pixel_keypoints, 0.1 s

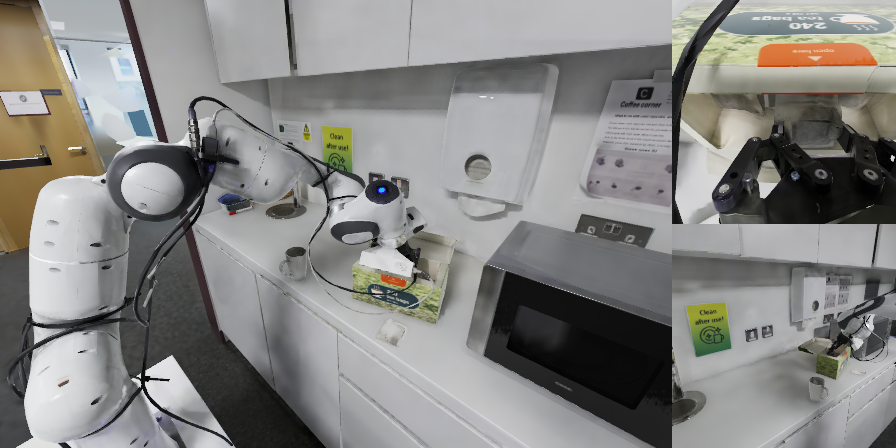R 190 117 866, 29 55 79, -88 -17 44, 65. Camera 587, -3 -91 -42

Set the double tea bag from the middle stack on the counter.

R555523488567554502553550481
